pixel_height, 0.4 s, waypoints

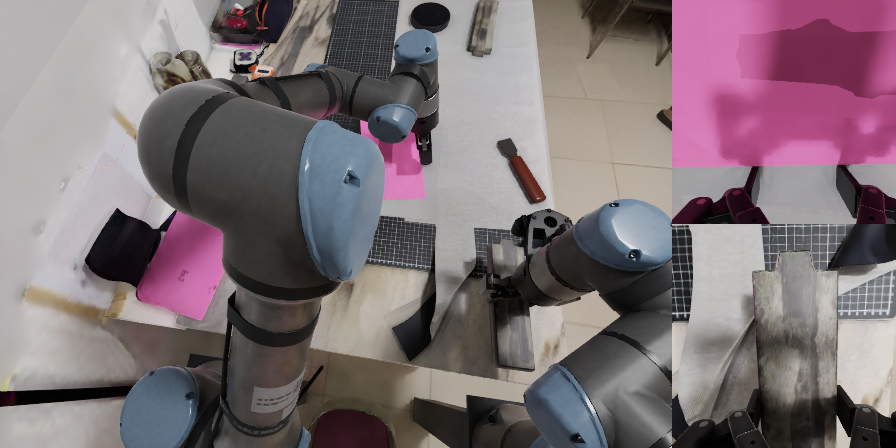R 277 648 136, 0 100 0, 99 0 -14, 66. L 179 730 530, 22 98 0, 0 0 100, 70. Camera 742, -6 91 41, 100 6 0

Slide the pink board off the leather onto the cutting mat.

R509299094500500500460 L411153010499503501500
